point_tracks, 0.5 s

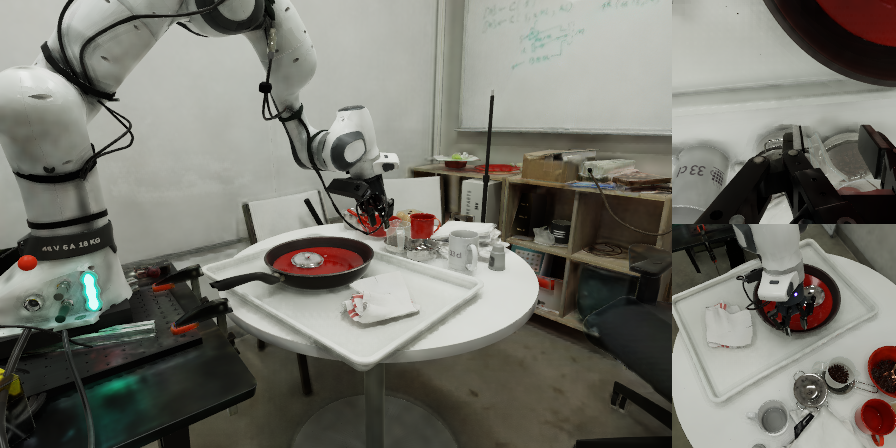R 124 1 1115, 25 84 48, -65 -22 73, 45. Camera 450, -3 -96 -28
0: (370.6, 187.1, 1.057)
1: (388.0, 226.8, 1.091)
2: (371.3, 221.8, 1.138)

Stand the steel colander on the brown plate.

0: (402.5, 196.1, 1.078)
1: (418.5, 234.8, 1.113)
2: (398.2, 230.5, 1.157)
